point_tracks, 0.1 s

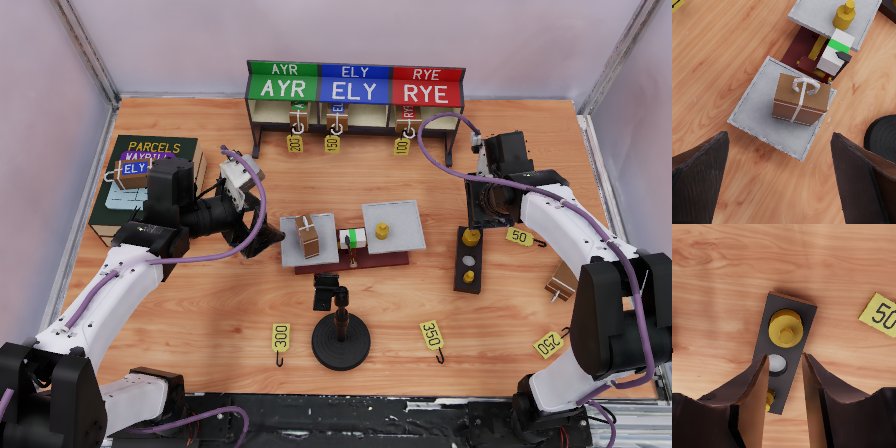R 274 -6 1007, -4 3 100, 100 -8 4, 26. L -118 -10 909, 79 -19 59, 54 68 -49, 74. Camera 965, 0 -50 -86
0: (501.8, 218.8, 0.887)
1: (467.5, 222.1, 1.006)
2: (491.3, 220.1, 1.008)
10: (202.7, 232.6, 0.839)
11: (280.9, 237.4, 0.886)
12: (255.2, 200.5, 0.932)

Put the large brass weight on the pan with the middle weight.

0: (501.6, 219.1, 0.889)
1: (467.4, 222.0, 1.007)
2: (491.3, 220.1, 1.009)
